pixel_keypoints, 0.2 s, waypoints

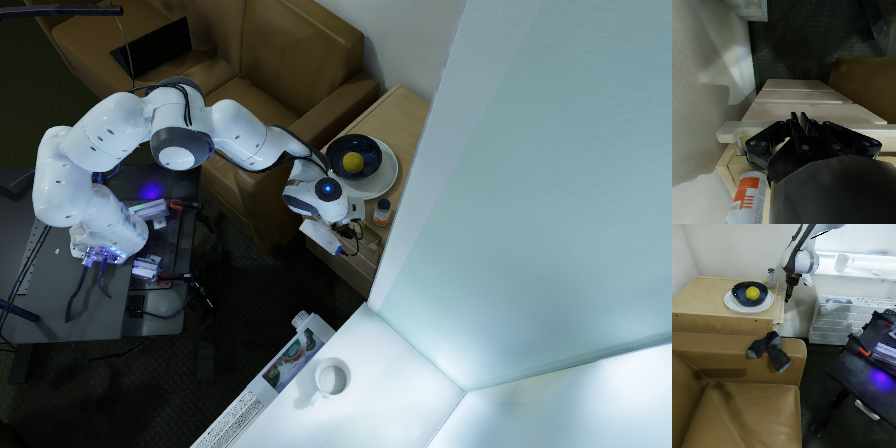R 18 27 1430, 11 34 93, -74 -60 31, 9. Camera 1434, 0 -46 -89

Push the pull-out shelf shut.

R507490510514512510509506508
